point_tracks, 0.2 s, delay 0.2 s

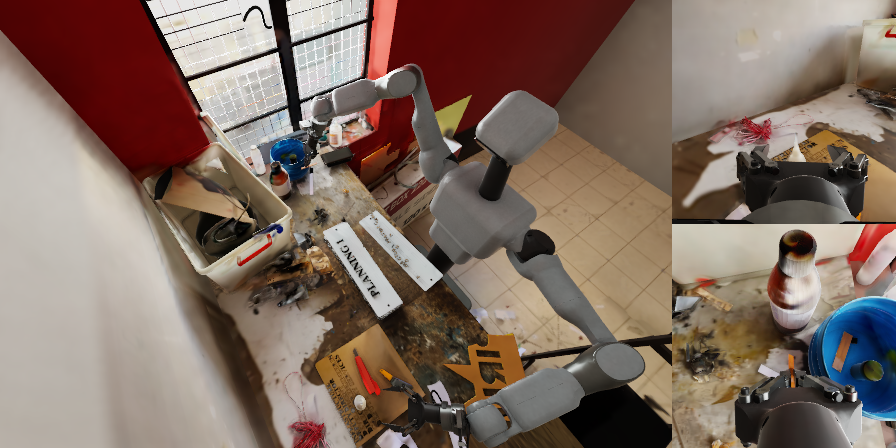R -147 -286 1394, -29 63 72, -51 -74 44, 7. L 146 562 880, -90 13 42, 12 -85 51, 88. Camera 1193, 0 -52 -86
0: (311.6, 145.1, 1.308)
1: (307.3, 167.3, 1.388)
2: (304.7, 163.7, 1.400)
10: (423.3, 411.9, 0.830)
11: (383.9, 386.1, 0.908)
12: (382.8, 427.4, 0.852)

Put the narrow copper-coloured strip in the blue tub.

0: (299.1, 130.9, 1.288)
1: (292.7, 153.4, 1.366)
2: (291.2, 150.6, 1.375)
10: (423.2, 411.8, 0.830)
11: (383.9, 385.8, 0.908)
12: (382.7, 427.6, 0.852)
